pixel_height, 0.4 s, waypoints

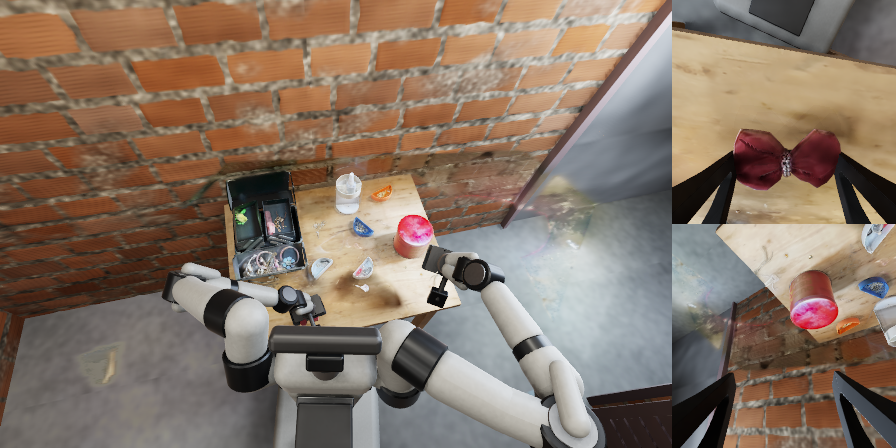R 310 880 414, 18 87 47, -93 0 37, 69. L -80 1224 367, 0 100 1, -93 0 -38, 68. Camera 1267, 1 85 52, 100 -1 0

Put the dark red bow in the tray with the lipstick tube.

R444262387500500500501 L301289171499453500494
